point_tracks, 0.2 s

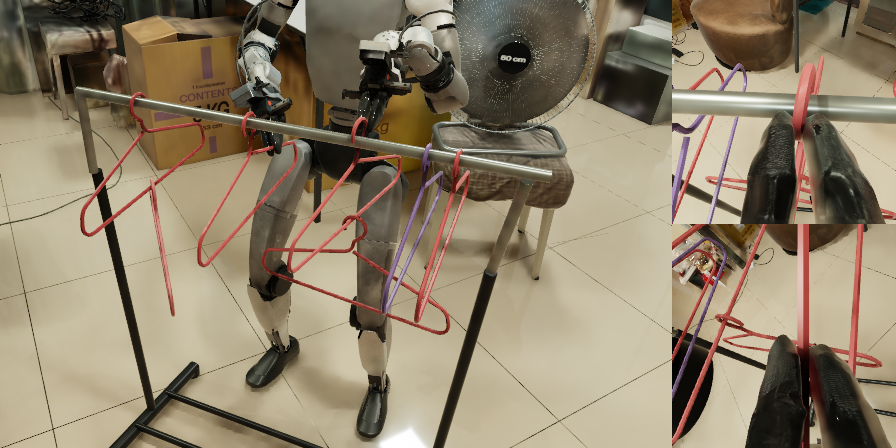R -114 -137 1079, 17 86 -47, -84 38 39, 6. L 47 -156 929, -26 83 -49, -96 -16 24, 6. Camera 1317, 5 -83 -55
0: (266.3, 99.0, 1.136)
1: (279.6, 146.1, 1.074)
2: (268.2, 152.2, 1.084)
10: (383.0, 71.0, 0.988)
11: (357.8, 123.8, 0.932)
12: (374.1, 125.8, 0.926)

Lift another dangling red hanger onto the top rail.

0: (266.3, 99.0, 1.136)
1: (278.3, 146.8, 1.075)
2: (269.5, 151.5, 1.083)
10: (374.7, 75.4, 0.992)
11: (351.5, 128.3, 0.934)
12: (363.7, 129.8, 0.930)
